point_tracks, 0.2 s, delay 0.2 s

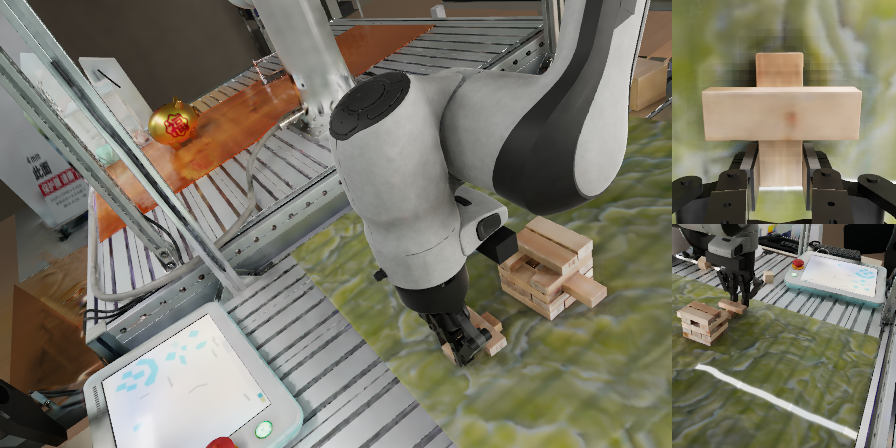R 143 145 513, 36 73 58, 45 41 -80, 23. Camera 476, -38 -73 -57
0: (431.0, 279.3, 0.443)
1: (442.7, 333.2, 0.530)
2: (466.3, 355.7, 0.496)

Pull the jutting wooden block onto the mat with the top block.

0: (429.7, 283.3, 0.442)
1: (447.9, 343.8, 0.518)
2: (459.2, 354.4, 0.502)
